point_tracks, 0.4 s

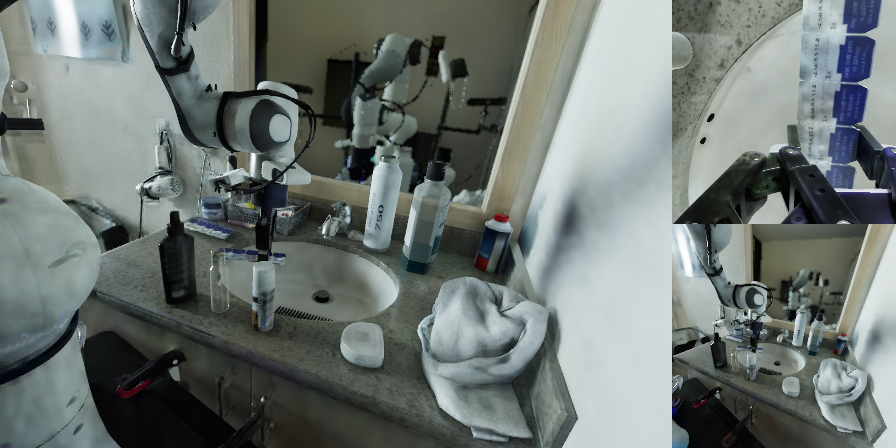R -155 69 709, -13 96 25, -6 -26 96, 44. Camera 389, 10 -92 -38
0: (269.2, 201.9, 0.679)
1: (262.3, 261.4, 0.678)
2: (266.7, 251.0, 0.740)

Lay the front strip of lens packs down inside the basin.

0: (316.8, 237.2, 0.695)
1: (303.1, 292.3, 0.696)
2: (306.3, 289.3, 0.719)
